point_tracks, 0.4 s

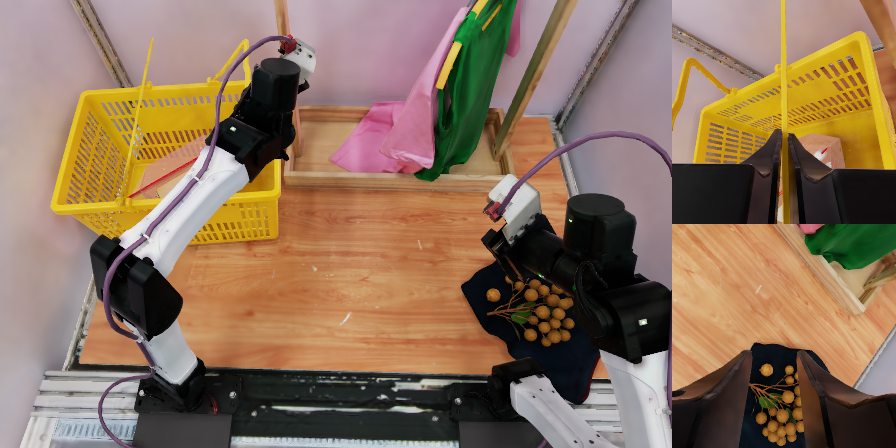R 252 20 724, -41 -37 83, 70 -72 2, 35. L -160 -238 854, -26 -66 70, 77 29 57, 6. Camera 971, -1 -51 -86
0: (561.1, 272.9, 0.624)
1: (486.2, 249.9, 0.723)
2: (510.8, 224.4, 0.724)
10: (258.2, 128.0, 0.770)
11: (254.8, 97.0, 0.861)
12: (242.3, 90.5, 0.846)

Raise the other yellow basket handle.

0: (561.1, 272.8, 0.624)
1: (486.1, 249.9, 0.723)
2: (510.9, 224.2, 0.724)
10: (215.0, 115.6, 0.732)
11: (225.1, 86.3, 0.827)
12: (213.6, 83.6, 0.821)
